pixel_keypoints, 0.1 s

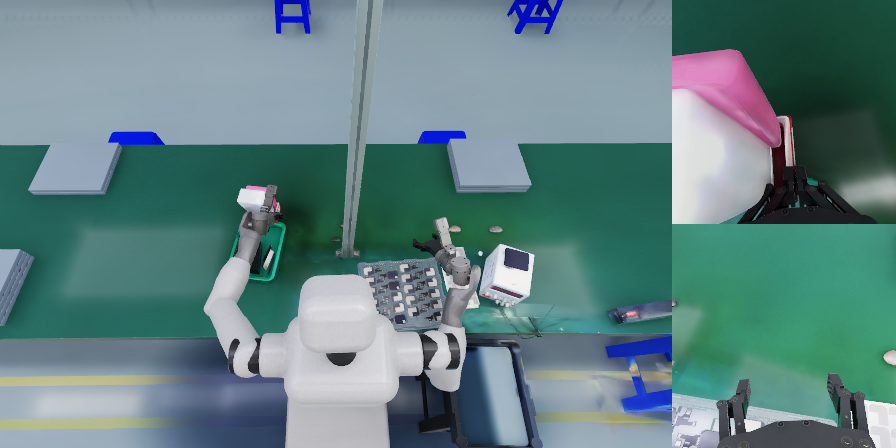R 340 56 1361, -22 -37 90, 96 -25 13, 72. L -256 -44 1535, 9 -18 98, 99 13 -6, 2. Camera 1402, 1 -49 -87

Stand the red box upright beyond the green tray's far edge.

L436480515444475514441475513
